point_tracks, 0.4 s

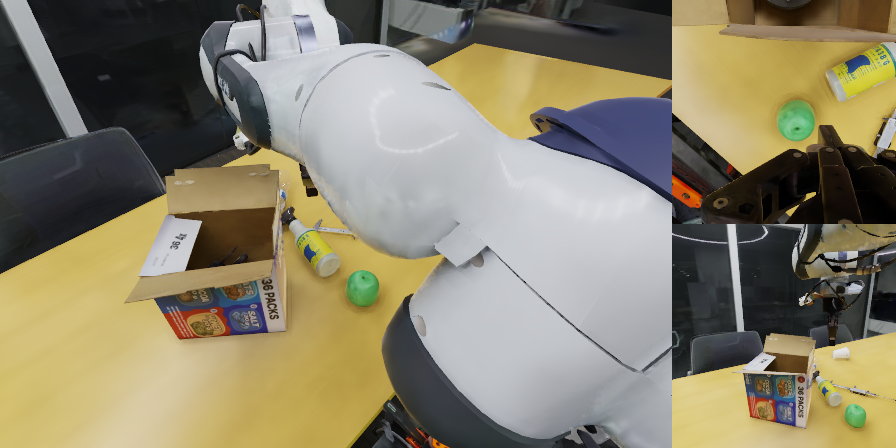R -45 -63 738, 3 74 67, -7 -67 74, 0. Camera 780, 0 -74 -67
0: (306.4, 132.6, 0.657)
1: (311.8, 193.5, 0.730)
2: (311.6, 187.0, 0.745)

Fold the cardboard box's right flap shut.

0: (270.9, 156.0, 0.674)
1: (278.0, 213.1, 0.748)
2: (278.3, 206.2, 0.763)
